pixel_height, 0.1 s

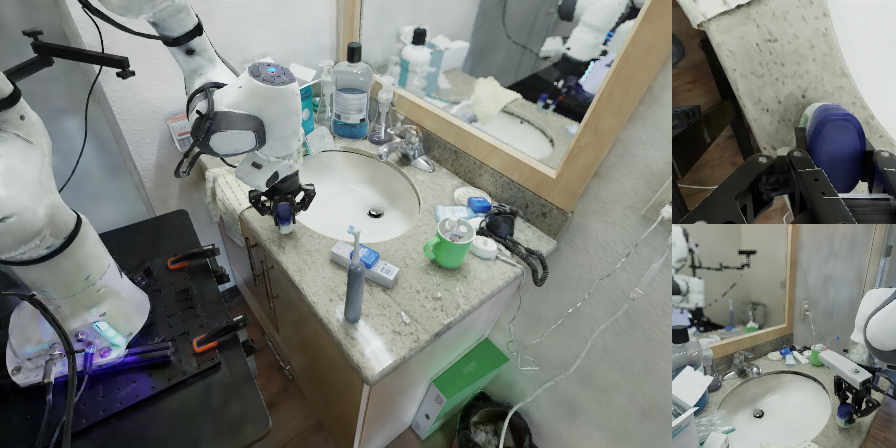R -103 565 597, -3 99 12, 98 1 20, 36. Camera 606, 1 70 72, 100 -2 0

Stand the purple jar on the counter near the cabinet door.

R285220037500500500471
